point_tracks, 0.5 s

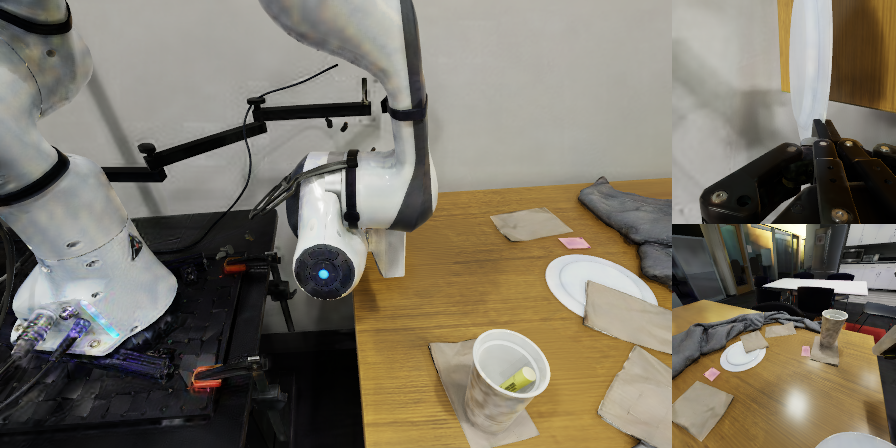R 31 0 723, 14 -16 98, 1 99 16, 2. Camera 572, -6 -78 -63
0: (344.2, 235.2, 0.606)
1: (351.0, 218.5, 0.721)
2: (351.0, 229.1, 0.725)

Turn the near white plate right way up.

0: (367.4, 204.0, 0.578)
1: (369.5, 192.6, 0.694)
2: (369.3, 202.9, 0.698)
